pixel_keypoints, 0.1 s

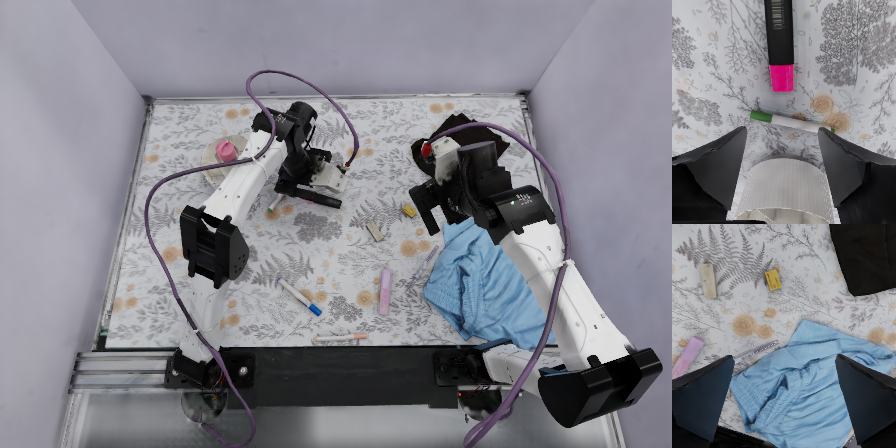R 227 -38 770, -18 -19 96, 86 -51 6, 93. L -91 -103 912, 25 36 90, -32 91 -27, 67. Camera 896, -1 -37 -93

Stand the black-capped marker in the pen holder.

R638487500585493500629452500 L447407546467468525477428528
